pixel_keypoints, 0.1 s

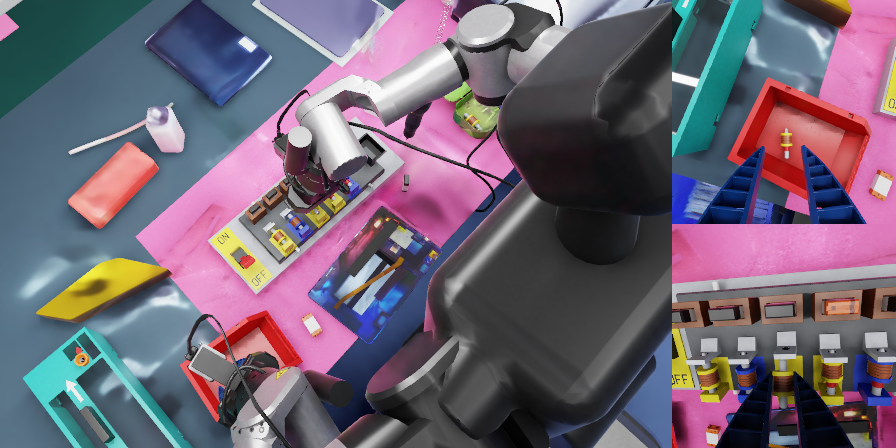R -46 -33 1147, -15 33 93, 76 -57 32, 19. L -176 260 991, -47 5 88, 46 -84 29, 36. Camera 1150, 0 -33 -94

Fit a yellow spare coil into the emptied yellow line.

R488443505471475508479466503 L421752500405706501387756499
